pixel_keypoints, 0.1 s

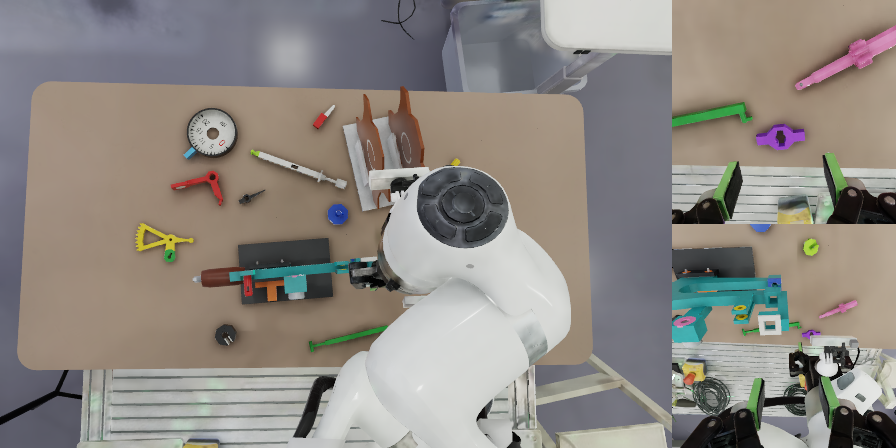R 83 81 691, -4 28 96, 99 -9 6, 48. L 152 249 956, -5 8 99, 99 -12 6, 69. Camera 1020, 6 -8 -99

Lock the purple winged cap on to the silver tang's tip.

R573558500532587500582580500 L589704503598681503552691502
